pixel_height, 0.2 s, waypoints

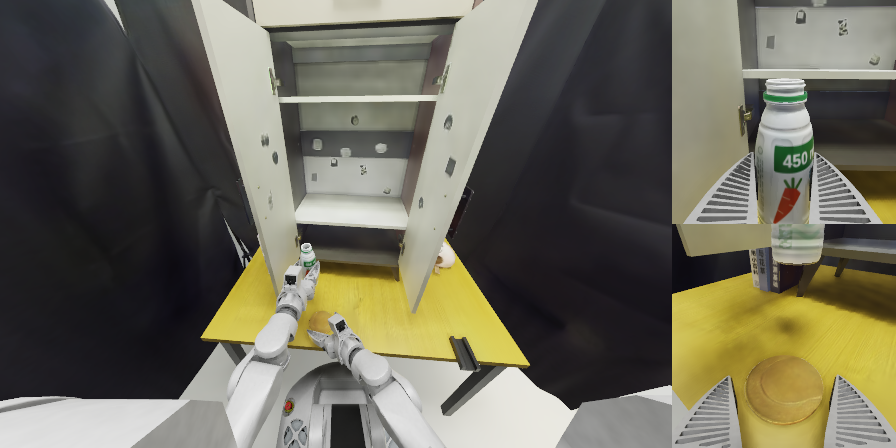R -55 732 406, -46 55 70, 83 -1 55, 114. L -109 524 522, 9 21 97, 100 0 -10, 64. Base. Camera 754, 0 55 84, 100 1 0

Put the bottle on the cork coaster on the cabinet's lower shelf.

R323323024500500501499 L308264230500500500494 B500500500
